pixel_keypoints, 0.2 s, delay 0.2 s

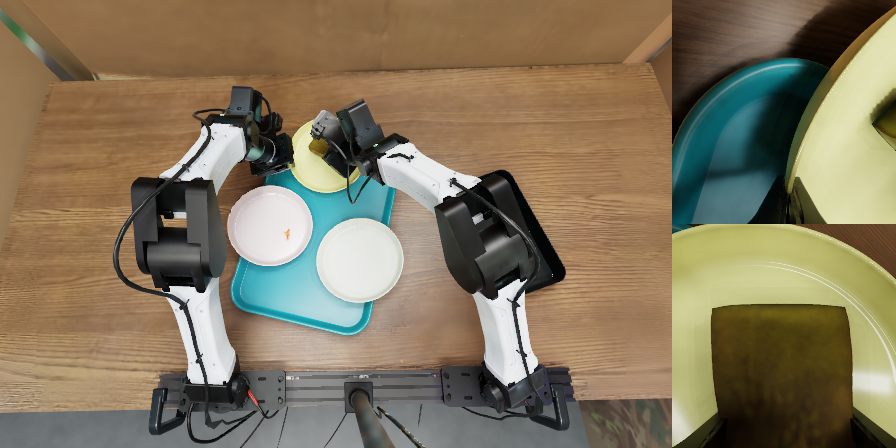R -4 -173 854, -39 -21 90, 60 -80 7, 48. L -108 -142 855, 40 8 91, 89 -25 -37, 3. Camera 788, -2 -33 -94

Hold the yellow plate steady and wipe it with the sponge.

R523401503497404504504390501 L424390500458408502451411498
